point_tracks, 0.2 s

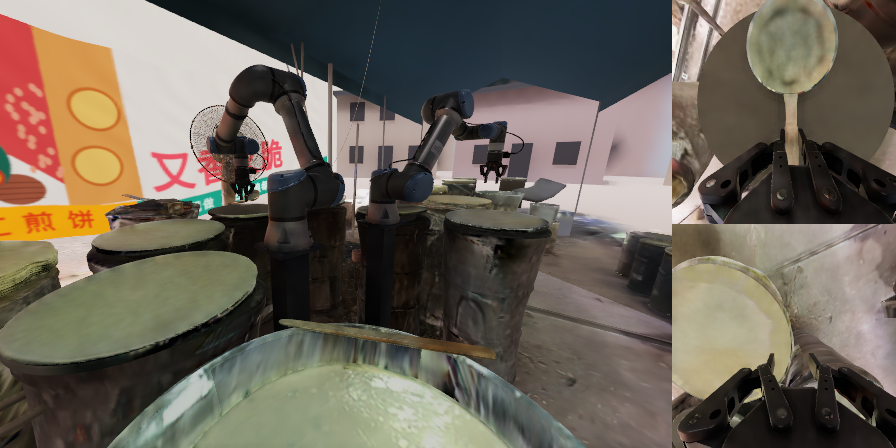R 887 -241 1463, -1 97 23, 56 20 -80, 55. L -494 -131 1373, -1 97 23, 99 4 -13, 22. Camera 288, 0 -97 -23
0: (494.2, 160.2, 1.435)
1: (484.3, 181.4, 1.494)
2: (498.1, 182.3, 1.433)
10: (242.2, 176.8, 1.345)
11: (247.6, 199.6, 1.370)
12: (240.3, 199.4, 1.376)

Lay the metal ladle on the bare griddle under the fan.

0: (494.2, 160.2, 1.435)
1: (484.3, 181.5, 1.494)
2: (498.1, 182.3, 1.433)
10: (244.2, 177.3, 1.354)
11: (247.6, 200.0, 1.379)
12: (244.1, 199.9, 1.382)
